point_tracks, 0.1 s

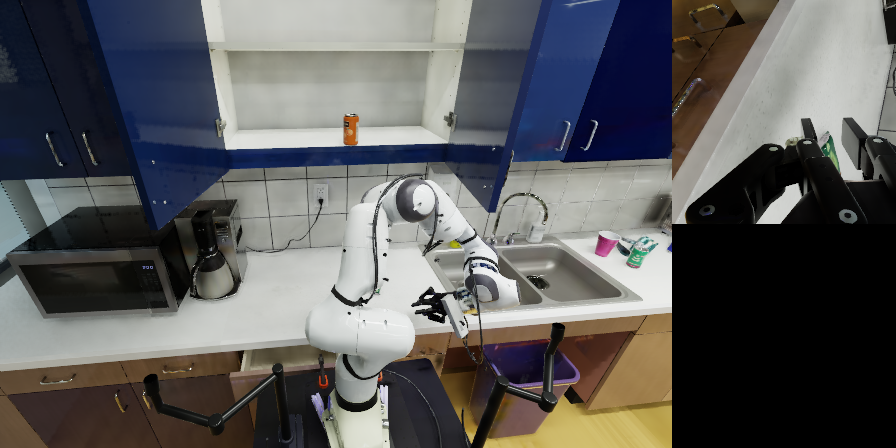R 296 309 1144, -74 30 60, -42 -91 -6, 26. Camera 1120, 0 -88 -47
0: (448.0, 303.4, 1.071)
1: (419.2, 313.8, 1.145)
2: (414.2, 302.7, 1.143)

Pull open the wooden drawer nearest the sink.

0: (463.6, 322.3, 1.098)
1: (429.5, 325.2, 1.159)
2: (427.9, 314.4, 1.148)
